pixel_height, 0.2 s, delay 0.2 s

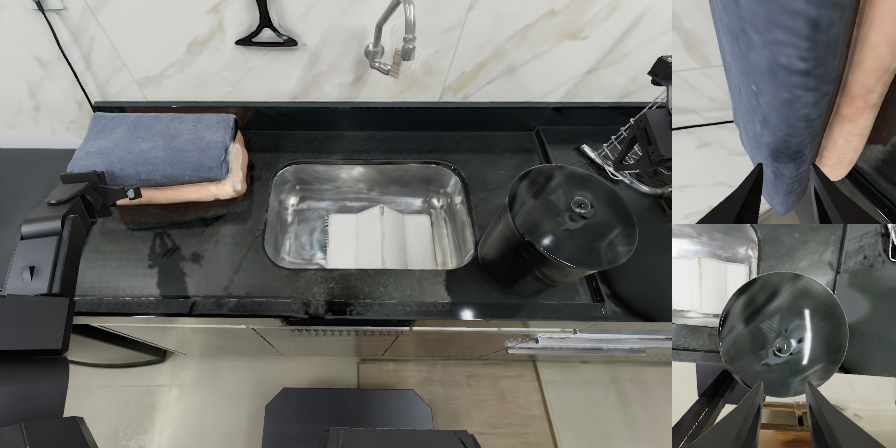R 433 404 316, -1 98 21, 100 0 7, 33. L -534 633 455, -18 52 83, 2 85 -52, 36. Camera 931, -1 88 47, 100 1 0

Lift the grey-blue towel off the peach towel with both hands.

R633163528500500500499 L105180288499500500500
